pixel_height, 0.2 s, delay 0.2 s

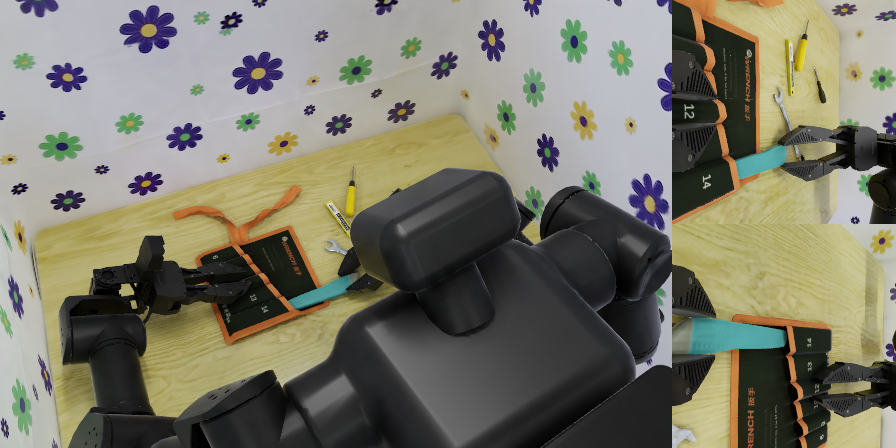R 31 1086 656, -72 61 -33, -41 1 91, 33. L -177 1074 646, 84 41 35, 38 0 -93, 21. Camera 1108, 0 81 59, 100 0 0

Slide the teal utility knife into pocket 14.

R323289023500500502481 L241281034500500500490
